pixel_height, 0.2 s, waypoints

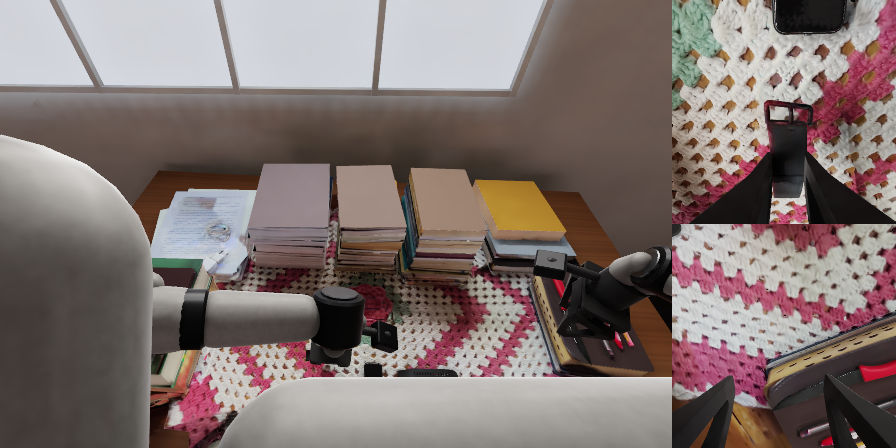R 399 521 281, -15 98 9, 49 0 87, 57. L -10 612 255, -7 100 1, -6 0 -100, 19. Base. Camera 672, 0 72 69, 100 0 0

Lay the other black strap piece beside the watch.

R566317151500500500502 L325364055499496501481 B500500500
